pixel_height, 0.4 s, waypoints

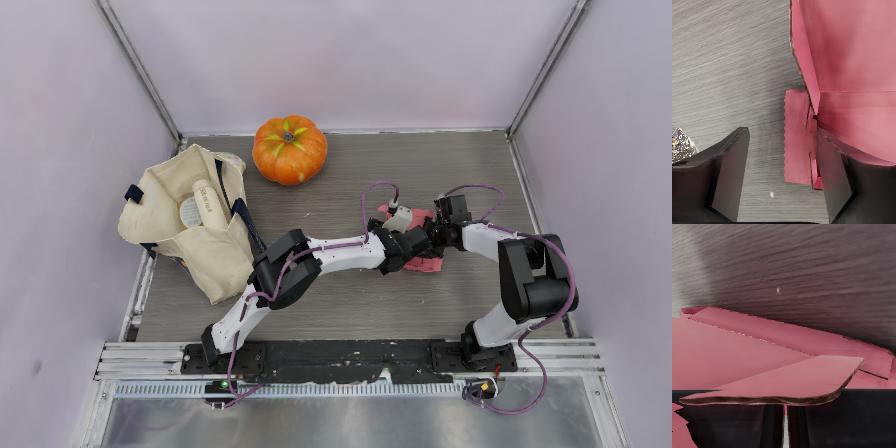R 197 945 455, -41 84 36, 84 50 -21, 0. L 88 929 466, -9 68 73, 93 32 -19, 56. Camera 962, -2 87 50, 100 2 0

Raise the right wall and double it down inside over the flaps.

R414255008495501496500 L372244042501500500499
